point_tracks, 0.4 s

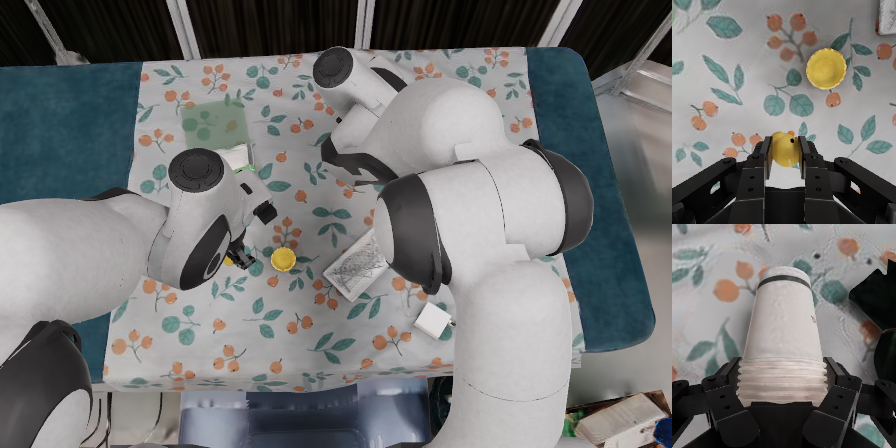R 88 -199 1212, 28 13 95, 64 71 -29, 69. L -184 48 1043, -3 35 93, 65 72 -25, 23. Camera 1080, 2 -38 -92
0: (364.6, 109.3, 1.098)
1: (364.3, 113.2, 1.225)
2: (393.0, 141.9, 1.199)
10: (221.9, 227.2, 0.931)
11: (239.7, 259.7, 1.037)
12: (225.1, 242.1, 1.048)

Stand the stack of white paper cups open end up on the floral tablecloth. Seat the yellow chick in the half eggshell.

0: (364.7, 109.4, 1.098)
1: (364.4, 113.3, 1.225)
2: (392.9, 141.8, 1.200)
10: (257.3, 220.0, 0.947)
11: (268.4, 249.9, 1.055)
12: (260.4, 242.9, 1.060)
